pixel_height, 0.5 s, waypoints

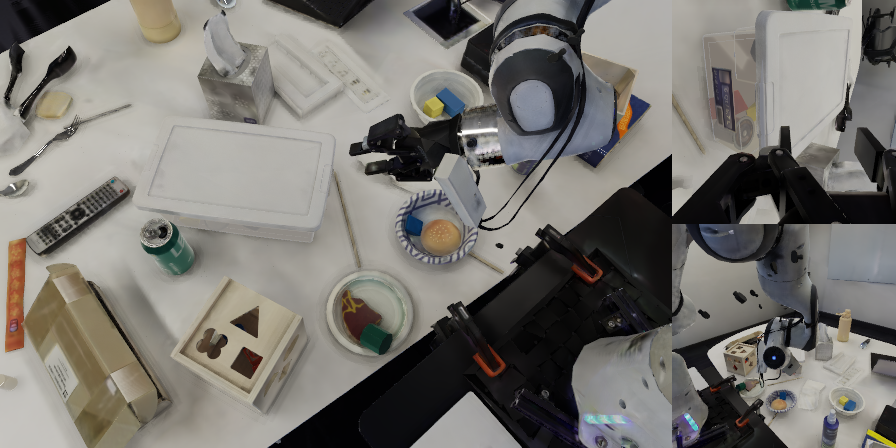R 43 626 436, -85 50 14, -50 -86 8, 50. Camera 830, 0 89 46, 100 0 0

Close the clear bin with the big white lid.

R368156219500498500499
